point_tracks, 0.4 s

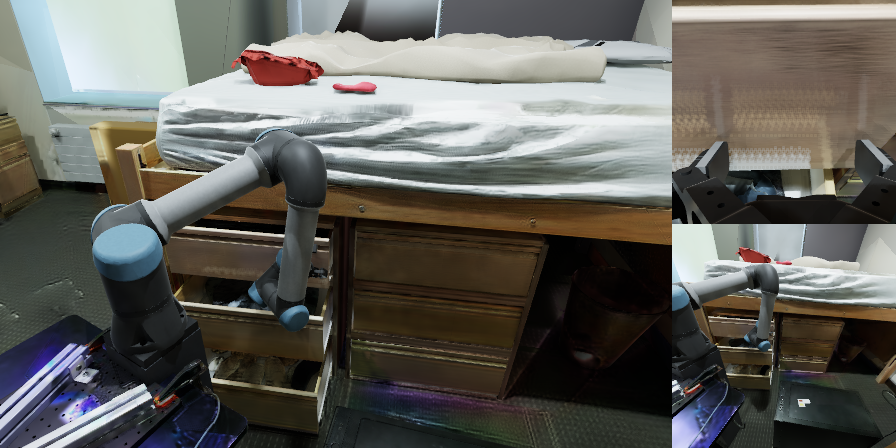R -96 178 1424, 13 28 95, 99 8 -15, 85. Camera 1432, 0 -88 -48
0: (301.9, 268.6, 1.310)
1: (294.5, 273.1, 1.432)
2: (323.4, 275.9, 1.416)

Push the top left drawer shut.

0: (304.6, 262.9, 1.339)
1: (297.1, 267.7, 1.461)
2: (325.5, 270.4, 1.446)
